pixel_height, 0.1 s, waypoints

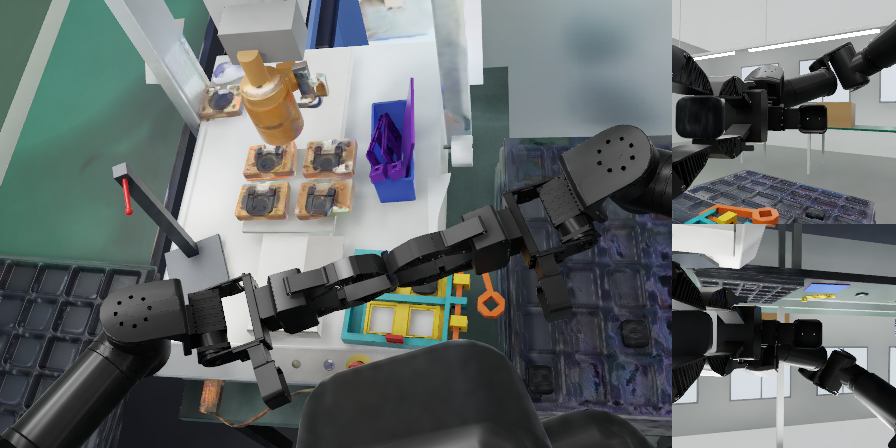R -60 790 363, -97 0 -26, 0 -100 0, 37. L -83 791 359, 97 0 26, 0 100 0, 42. Camera 967, -15 86 48, 98 18 0

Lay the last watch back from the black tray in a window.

R396273166501504481463 L322291161499505521499
